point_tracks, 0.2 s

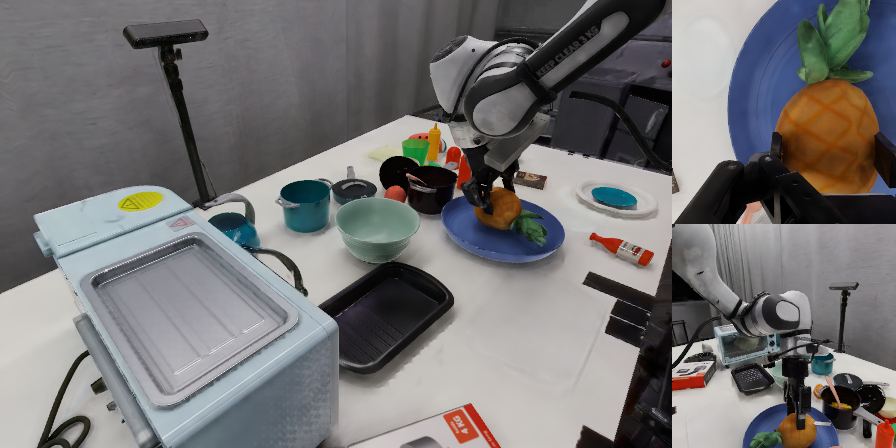R 349 -48 842, 47 72 51, -74 64 -22, 66. Camera 498, -1 -84 -54
0: (484.5, 155.9, 0.781)
1: (513.0, 189.0, 0.852)
2: (486.8, 214.3, 0.833)

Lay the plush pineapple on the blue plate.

0: (482.9, 161.7, 0.786)
1: (505.3, 199.7, 0.853)
2: (490.5, 213.1, 0.844)
